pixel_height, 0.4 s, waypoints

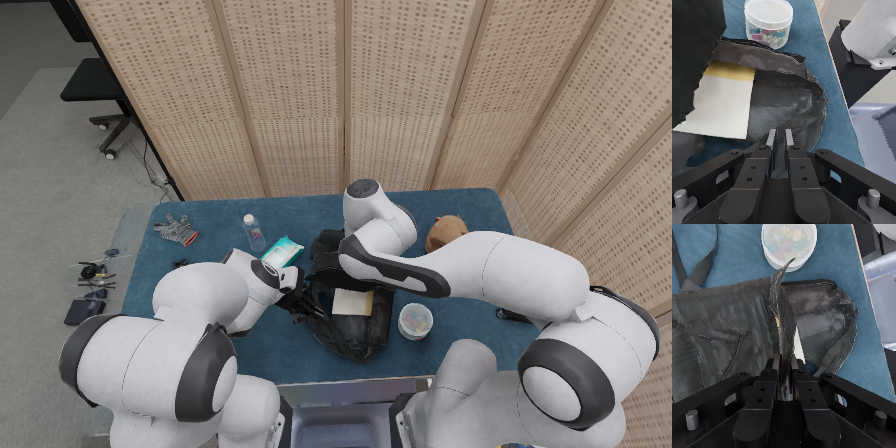R 63 900 460, 5 100 -8, -30 -6 -95, 7. L -72 1020 382, 67 73 -15, -5 -16 -99, 8. Camera 1145, -1 82 57, 100 2 0

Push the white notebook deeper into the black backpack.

R363285219522500496493 L300310154499499497529
